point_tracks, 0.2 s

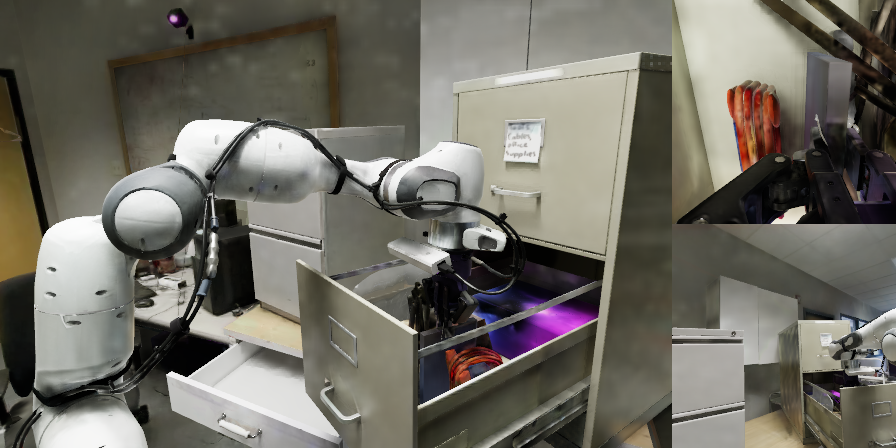R 207 201 738, -1 98 21, -38 -20 90, 14. Camera 674, -4 -97 -23
0: (449.9, 269.5, 0.713)
1: (451.1, 333.8, 0.723)
2: (439.7, 325.9, 0.753)

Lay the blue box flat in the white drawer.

0: (452.9, 239.3, 0.697)
1: (451.1, 304.0, 0.713)
2: (444.2, 299.8, 0.732)
